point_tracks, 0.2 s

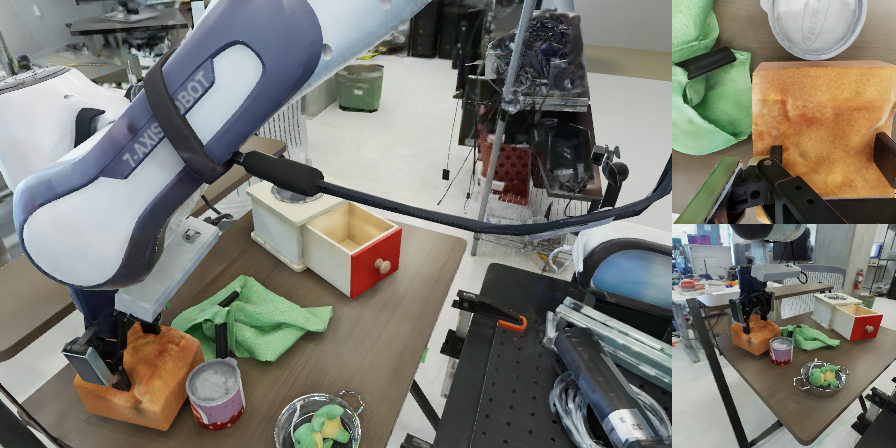R -241 168 563, 3 83 56, -24 55 -80, 67. Camera 528, 0 -83 -56
0: (109.8, 287.4, 0.496)
1: (159.1, 334.7, 0.598)
2: (117.5, 390.9, 0.528)

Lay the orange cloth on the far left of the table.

0: (108.7, 295.3, 0.503)
1: (146.6, 352.2, 0.589)
2: (124.1, 382.6, 0.551)
